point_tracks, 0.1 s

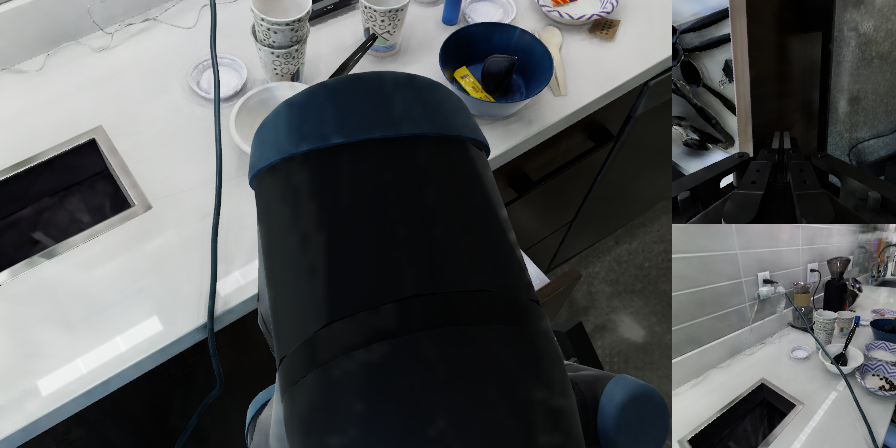R 185 190 907, -32 3 95, 45 88 13, 1. Camera 811, 0 -54 -84
0: (528.2, 384.9, 0.793)
1: (471.9, 360.2, 0.906)
2: (478.7, 373.9, 0.909)

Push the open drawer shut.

0: (496.1, 351.4, 0.826)
1: (441.3, 321.7, 0.934)
2: (446.6, 334.2, 0.939)
